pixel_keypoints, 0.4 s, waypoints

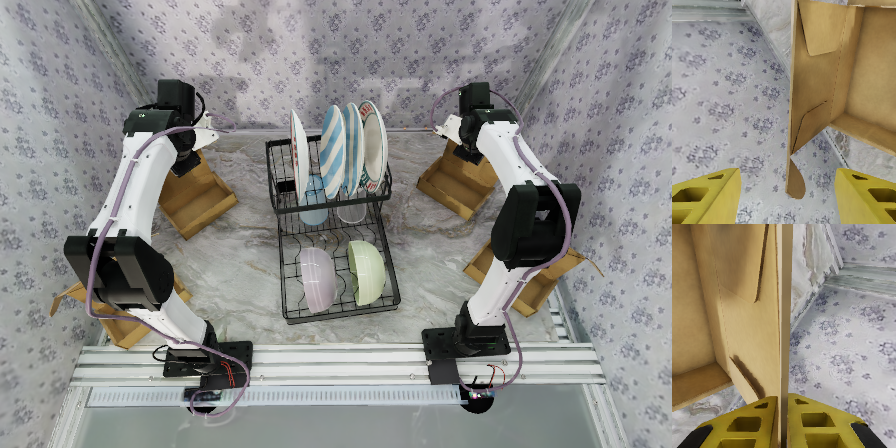R 374 -200 877, 45 -3 89, 49 -83 -27, 2. L -378 -159 776, -49 0 87, 55 77 31, 45. Camera 852, -1 -50 -86

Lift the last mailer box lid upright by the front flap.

R642368508643385506646378508 L342383500347413499329382502
